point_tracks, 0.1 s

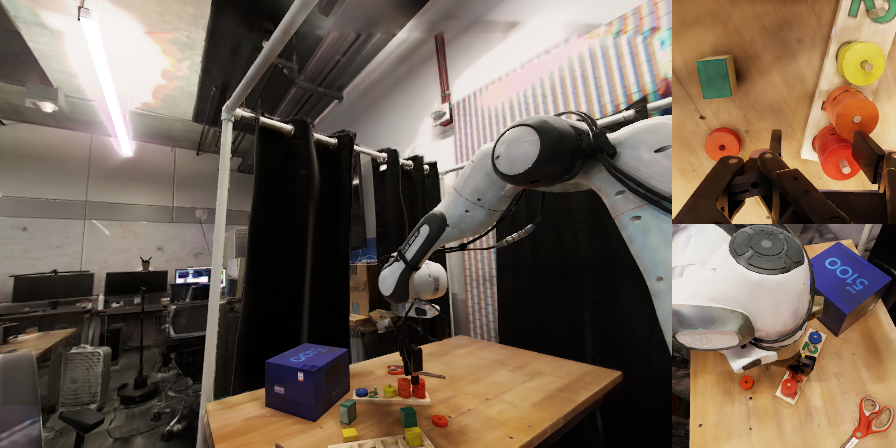R 207 420 745, 3 99 -15, -4 15 99, 53. Camera 392, -4 -99 14
0: (408.3, 331.2, 0.763)
1: (415.9, 382.7, 0.709)
2: (407.4, 371.8, 0.781)

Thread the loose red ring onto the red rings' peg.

0: (429.7, 342.4, 0.689)
1: (440.5, 400.7, 0.636)
2: (428.3, 387.0, 0.708)
